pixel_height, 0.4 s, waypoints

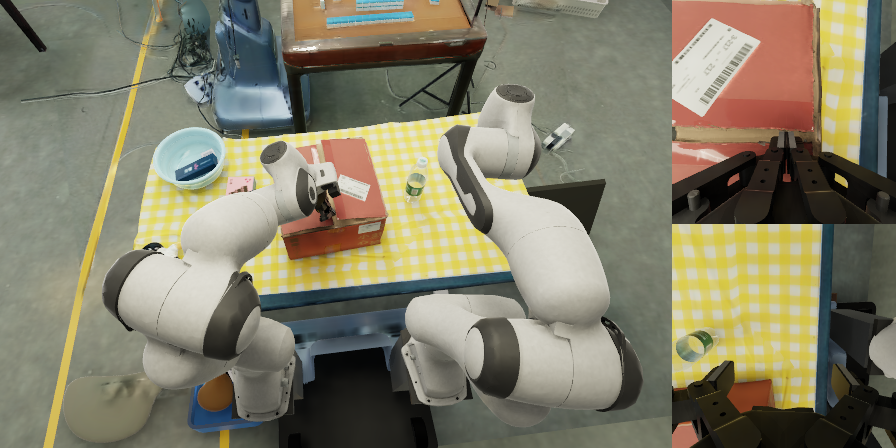R 329 847 550, 0 100 -3, 5 -3 -100, 85. L -31 976 569, 36 93 7, 20 0 -98, 1. Camera 1192, -1 88 48, 100 1 0

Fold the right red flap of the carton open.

R466192344500500500500 L341201258504500480499
